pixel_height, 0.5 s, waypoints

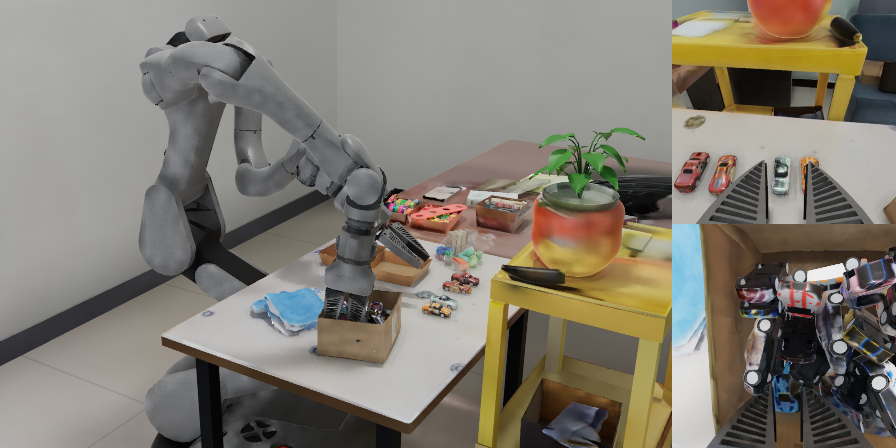R 8 789 1471, -16 99 -6, 96 14 -24, 26. L 192 707 1707, 73 57 -38, -46 0 -89, 37. Camera 818, 0 34 94, 100 0 0

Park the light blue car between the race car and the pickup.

R340338029500500499493 L419258111500500500501
